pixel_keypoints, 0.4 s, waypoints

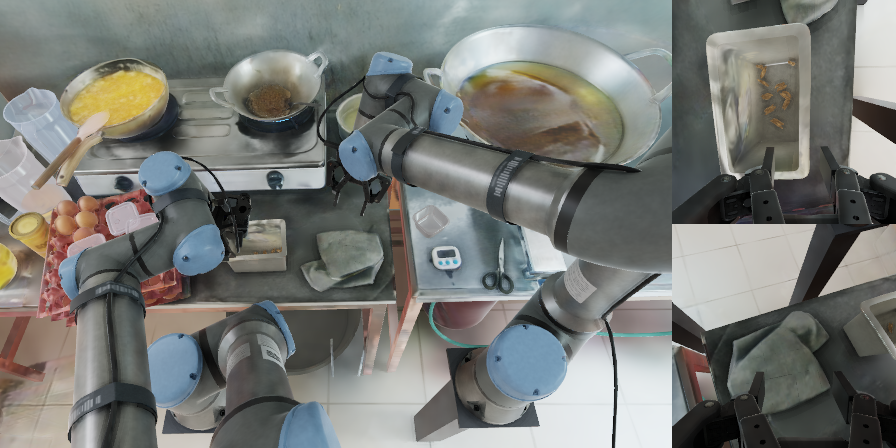R 30 -39 889, -23 81 54, -94 -33 10, 58. L -237 49 902, 12 42 90, 2 90 -43, 39. Camera 930, -3 -54 -84

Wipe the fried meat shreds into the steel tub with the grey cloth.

R528402500531483499496464500 L363476442386536447388493451
